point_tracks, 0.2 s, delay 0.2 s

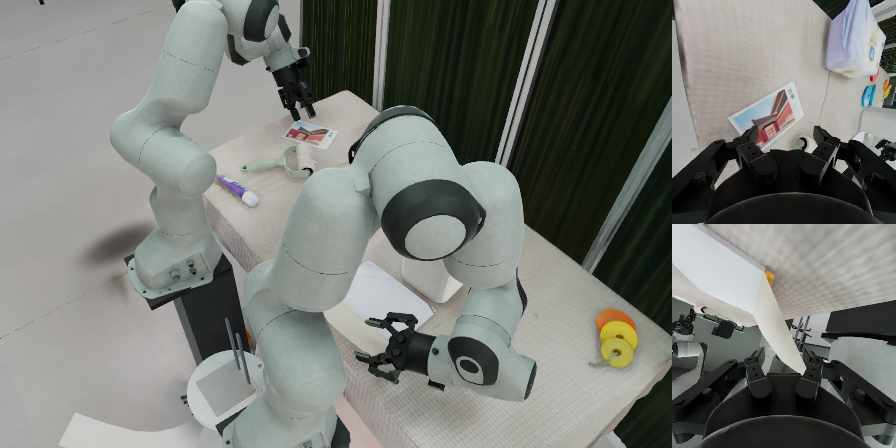R 62 234 1144, -82 -10 56, -35 87 -35, 60. L -93 -317 1673, 38 87 31, 54 7 -84, 85. Camera 1092, 1 -67 -74
0: (420.2, 353.1, 1.076)
1: (373.1, 321.0, 1.158)
2: (360.2, 358.3, 1.130)
10: (288.2, 78.6, 1.635)
11: (313.5, 115.5, 1.629)
12: (296.0, 118.7, 1.717)

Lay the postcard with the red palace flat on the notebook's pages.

0: (420.1, 353.1, 1.076)
1: (373.1, 321.1, 1.158)
2: (360.1, 358.2, 1.130)
10: (304.5, 83.4, 1.620)
11: (330.1, 120.8, 1.615)
12: (311.4, 123.5, 1.703)
